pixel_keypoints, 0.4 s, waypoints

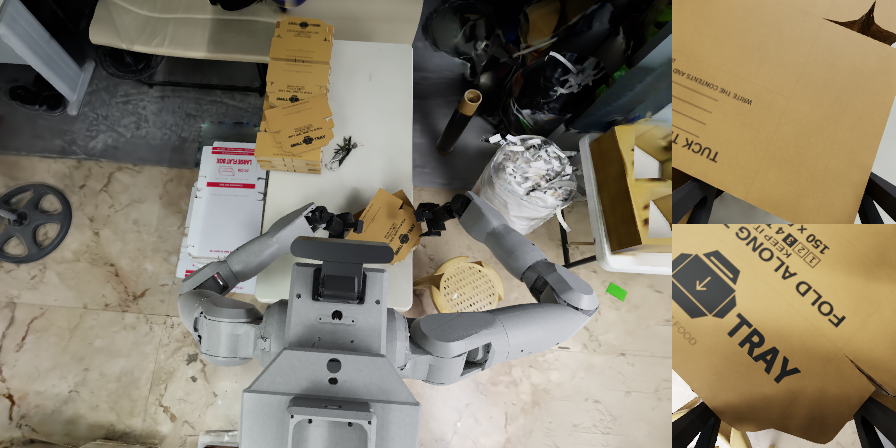R 311 4 1428, -56 34 76, -18 -94 29, 81. L 56 43 1416, 58 35 74, -17 94 -31, 83. Camera 1470, 1 -30 -95

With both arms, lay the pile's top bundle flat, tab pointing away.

R600485500577520498571486495 L501503492519536492523500488
